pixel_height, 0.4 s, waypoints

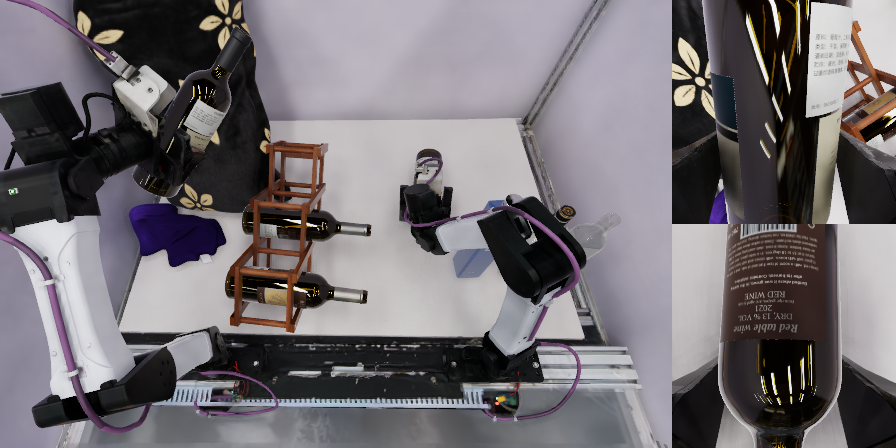R 218 826 519, 22 50 84, 97 -14 -17, 75. L -266 427 408, 48 36 80, 76 27 -59, 75. Camera 853, -3 87 49, 100 3 0

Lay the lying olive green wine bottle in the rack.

R428198068506502502460 L183138426500500500459
